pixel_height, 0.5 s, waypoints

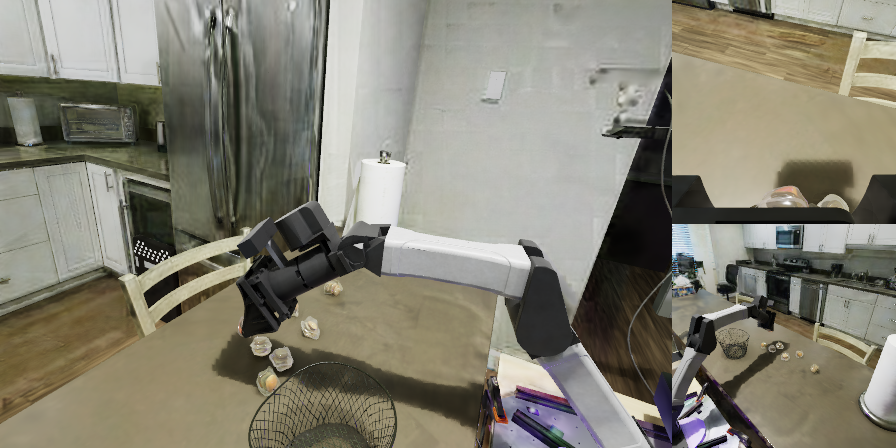R -116 383 504, -80 58 14, 15 -2 99, 40. Camera 499, 2 35 94, 100 -7 0

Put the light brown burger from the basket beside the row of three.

R258355041494505480496
